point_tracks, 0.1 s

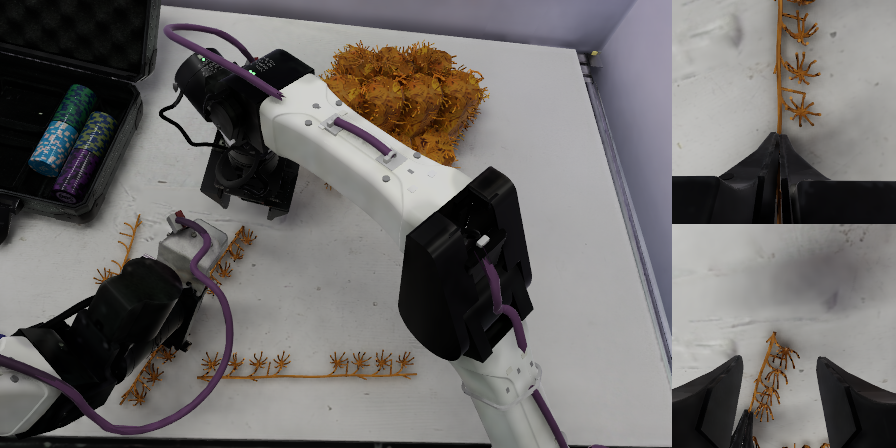R -112 -29 747, -10 19 98, 97 23 5, 55. L -183 92 723, 27 -34 90, 88 47 -9, 3. Camera 717, 13 -47 -87
0: (245.2, 176.9, 0.630)
1: (222.2, 195.2, 0.746)
2: (278.4, 208.6, 0.749)
10: (136.9, 346.2, 0.615)
11: (199.7, 300.5, 0.722)
12: (184.0, 291.8, 0.724)

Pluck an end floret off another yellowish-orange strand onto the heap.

0: (246.6, 193.5, 0.643)
1: (227.6, 213.7, 0.759)
2: (282.8, 225.7, 0.759)
10: (139.4, 345.0, 0.616)
11: (202.5, 296.2, 0.721)
12: (188.9, 288.9, 0.723)
